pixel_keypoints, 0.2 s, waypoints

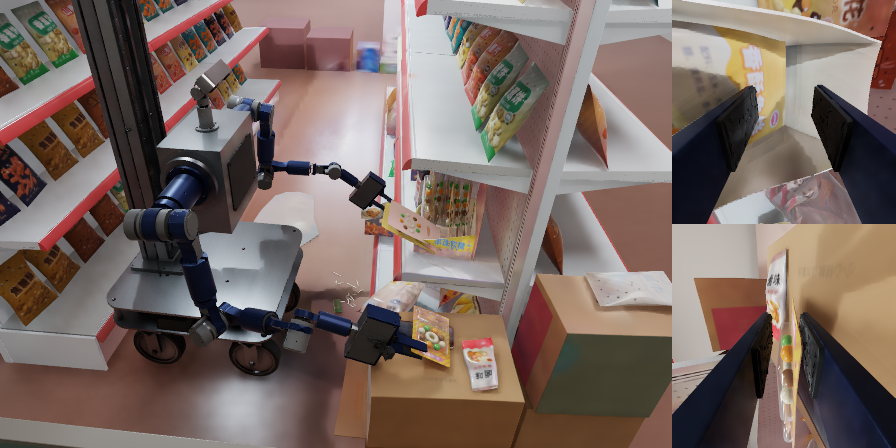R 208 315 1248, 93 32 16, -35 77 54, 19. L 239 -74 2179, 81 53 23, 57 -64 -52, 40. Head 0 48. Camera 1288, 0 -83 -56

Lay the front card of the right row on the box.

R539668500585682503580692497 L533452500558469502551481498 E500501
